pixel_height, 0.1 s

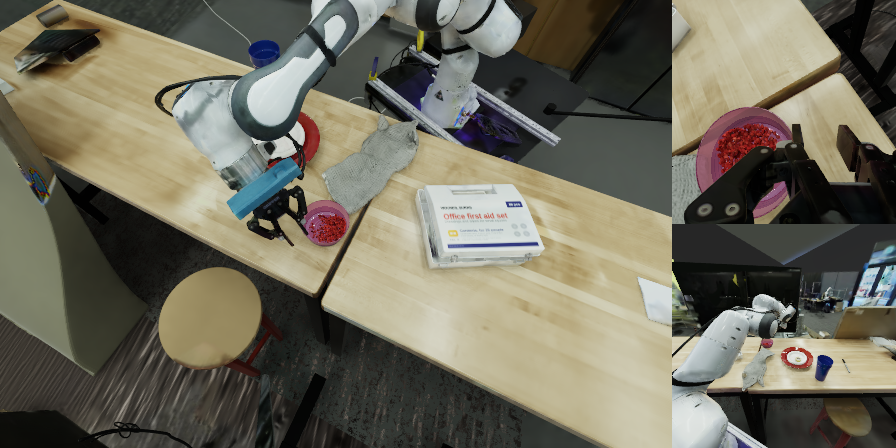R -83 637 317, 48 80 -36, -79 21 -58, 36. Camera 724, 0 88 48, 100 -1 0

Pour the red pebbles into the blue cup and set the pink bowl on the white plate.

R298234085500500500501
